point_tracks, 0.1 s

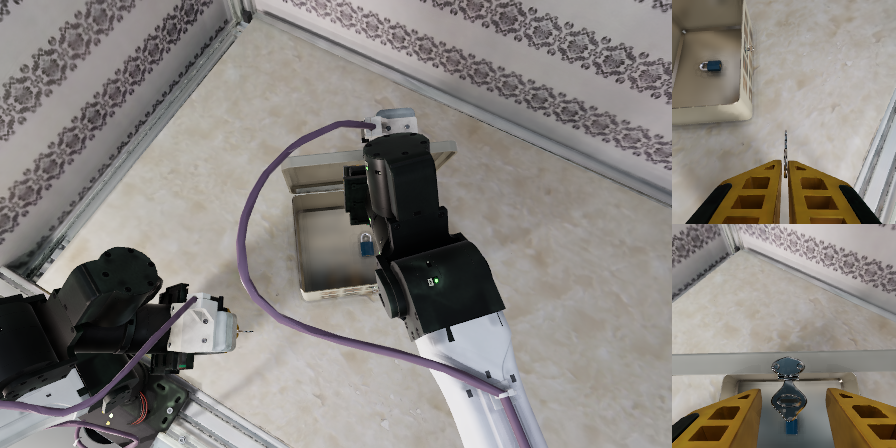R 53 -69 560, -9 -50 86, 99 -10 4, 38. L -141 143 568, 71 21 67, 3 94 -33, 1. Camera 752, 1 -34 -94
0: (395.8, 216.3, 0.457)
1: (354.8, 173.5, 0.559)
2: (398.6, 169.1, 0.561)
10: (136.6, 327.7, 0.487)
11: (229.1, 340.4, 0.564)
12: (229.8, 323.9, 0.571)

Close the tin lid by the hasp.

0: (393.8, 215.1, 0.461)
1: (352.6, 174.4, 0.564)
2: (395.5, 169.8, 0.567)
10: (136.7, 327.7, 0.487)
11: (229.1, 340.0, 0.564)
12: (229.9, 324.4, 0.571)
